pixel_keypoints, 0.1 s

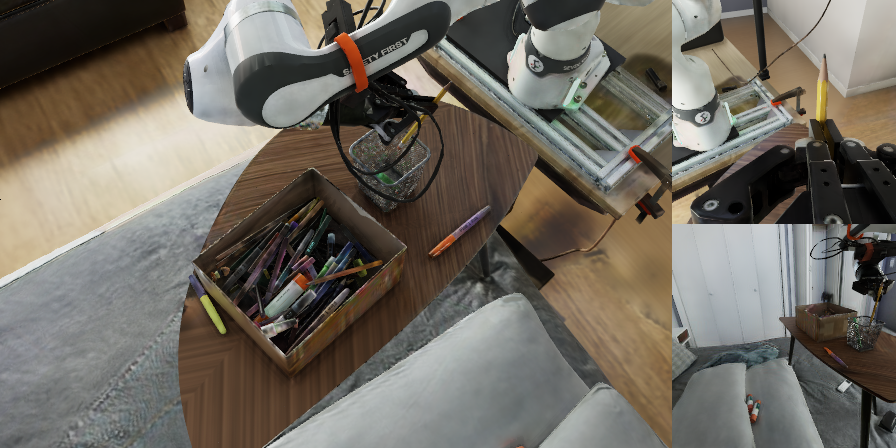R 130 -170 1069, 91 0 42, 19 89 -42, 7. Camera 1075, 1 -46 -89

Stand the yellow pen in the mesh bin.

R505340528577339527579356529
